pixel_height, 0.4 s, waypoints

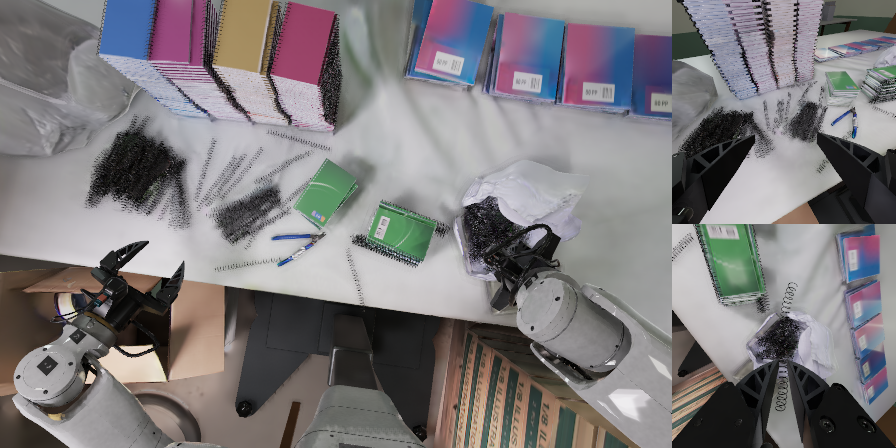R 311 707 -27, 12 95 30, 51 -32 80, 11. L -349 770 -30, 38 59 71, 87 4 -49, 90. Camera 931, -1 100 4, 100 1 0

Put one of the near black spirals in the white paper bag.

R509246138499501497489
